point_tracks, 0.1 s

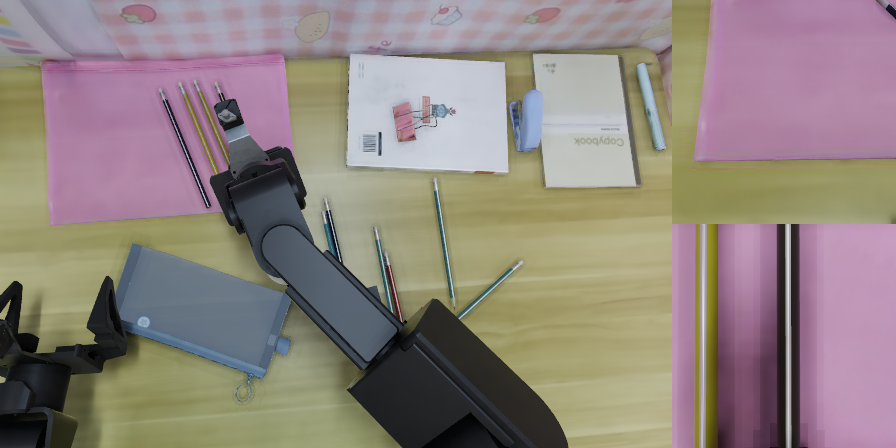R -113 -69 623, -24 -28 93, 92 -38 12, 6. L -317 76 521, -8 -85 53, 100 -5 8, 99. Camera 624, 6 -18 -98
0: (261.9, 193.3, 0.511)
1: (245.3, 177.6, 0.621)
2: (263.0, 170.7, 0.624)
10: (33.8, 398.9, 0.458)
11: (115.1, 286.9, 0.526)
12: (7.6, 292.9, 0.516)

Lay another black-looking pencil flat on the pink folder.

0: (261.5, 191.7, 0.508)
1: (245.6, 175.3, 0.618)
2: (259.5, 169.9, 0.620)
